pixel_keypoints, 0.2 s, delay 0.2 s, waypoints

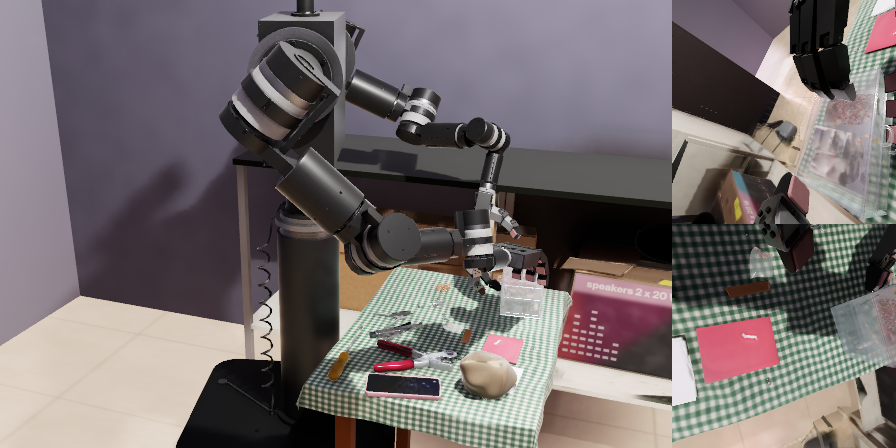R 420 178 1947, -38 19 91, 86 42 28, 117, tips -36 84 168, 69 210 226, 70 237 201, 63 256 169. L 520 60 2135, 40 65 64, 1 -70 71, 117, tips -34 -91 164, 54 -218 212, 52 -245 186, 46 -262 153. Base. Camera 945, 0 -94 -34

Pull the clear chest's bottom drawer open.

R684592500638586501677614499t501500500i500500500r500500500 L667495501674513500682560502t500500500i499505496m499500500r501500500 B500500500
